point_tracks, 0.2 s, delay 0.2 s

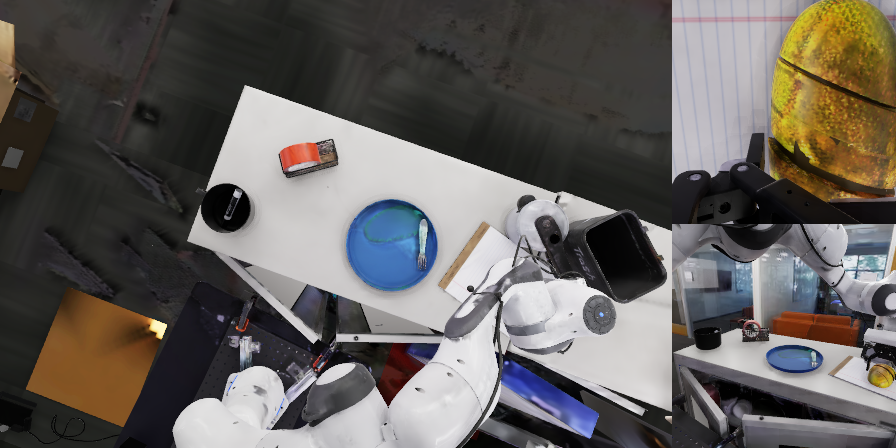R 463 169 980, 0 3 100, -81 -59 2, 88. Camera 1003, 0 -4 -100
0: (532.3, 293.9, 0.860)
1: (524.8, 298.7, 0.979)
2: (492.0, 275.0, 0.981)

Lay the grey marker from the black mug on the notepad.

0: (538.2, 297.6, 0.811)
1: (530.2, 301.4, 0.930)
2: (495.4, 276.6, 0.932)
